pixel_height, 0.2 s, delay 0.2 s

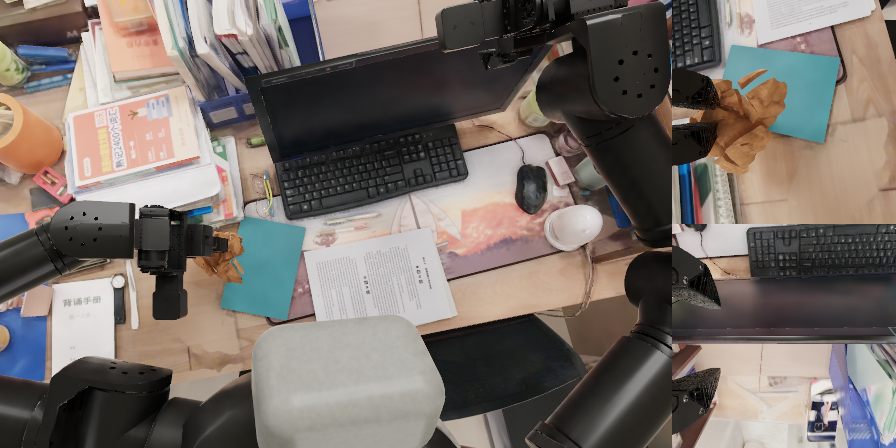R 222 661 451, -10 88 46, -20 -48 86, 60. L -239 957 162, 13 99 9, -99 13 2, 9. Camera 1118, 0 98 21, 100 0 0

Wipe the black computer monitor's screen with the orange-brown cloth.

R472035421499500500486 L255223174522469463491
